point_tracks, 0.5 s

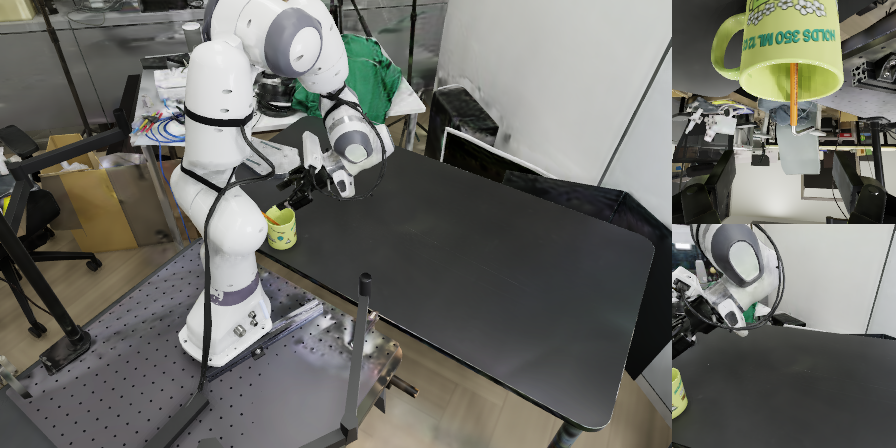R -157 -72 1266, -85 42 31, 9 70 -71, 77. Camera 978, 0 -73 -69
0: (315.5, 177.7, 1.229)
1: (278.9, 186.2, 1.301)
2: (278.8, 209.6, 1.232)

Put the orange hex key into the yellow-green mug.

0: (323.8, 162.1, 1.191)
1: (285.8, 171.5, 1.267)
2: (286.2, 196.8, 1.189)
